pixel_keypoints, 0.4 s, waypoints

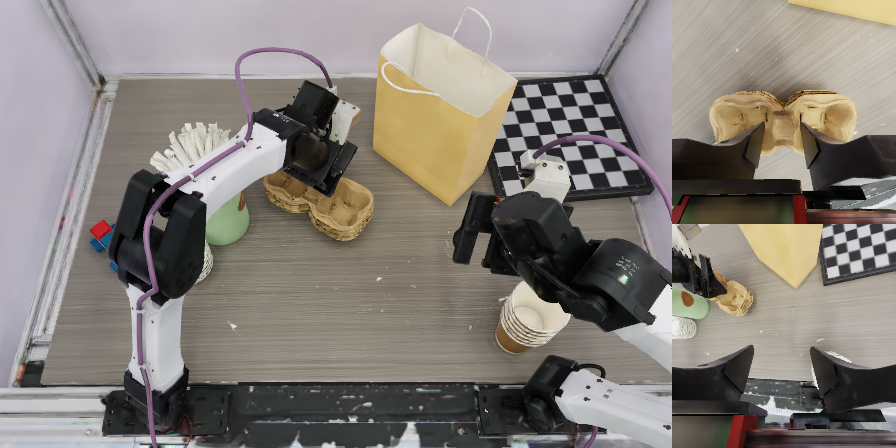R 220 23 795, -9 -37 92, 98 12 15, 87. L -31 -81 1027, 28 7 96, 83 48 -28, 55. Camera 951, -1 -49 -87

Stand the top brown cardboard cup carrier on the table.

R685581500 L462425507490447512475435501
